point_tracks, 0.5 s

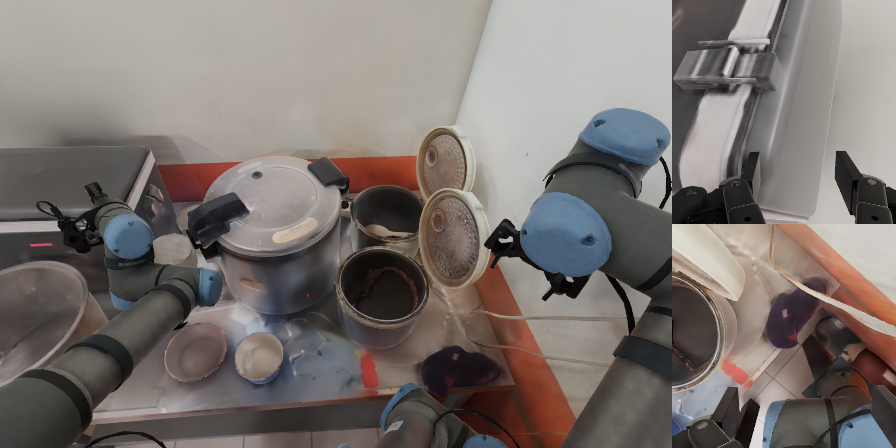R 319 98 608, 4 63 78, 73 52 -45, 88. L -586 -54 866, -67 -26 70, -22 -83 -52, 52. Camera 999, 1 -68 -73
0: (548.7, 239.8, 0.515)
1: (490.3, 262.8, 0.633)
2: (549.7, 299.3, 0.584)
10: (110.6, 213.9, 0.782)
11: (91.9, 189.6, 0.847)
12: (108.4, 214.7, 0.885)

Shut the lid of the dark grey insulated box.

0: (548.6, 239.8, 0.515)
1: (490.3, 262.9, 0.633)
2: (549.6, 299.3, 0.584)
10: (113.8, 219.2, 0.764)
11: (94.4, 193.8, 0.829)
12: (111.7, 219.2, 0.867)
